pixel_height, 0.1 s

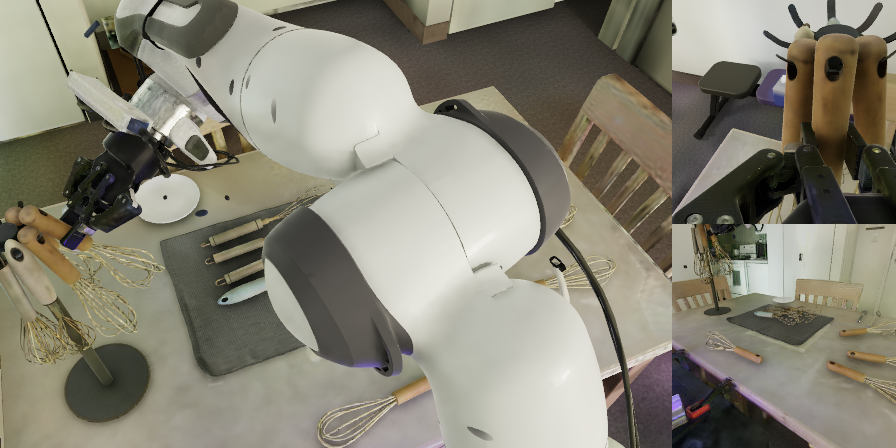R -341 590 468, -61 44 -66, -69 11 71, 23. Camera 958, 0 77 63, 100 0 0

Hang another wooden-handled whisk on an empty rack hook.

R069235364499498504477
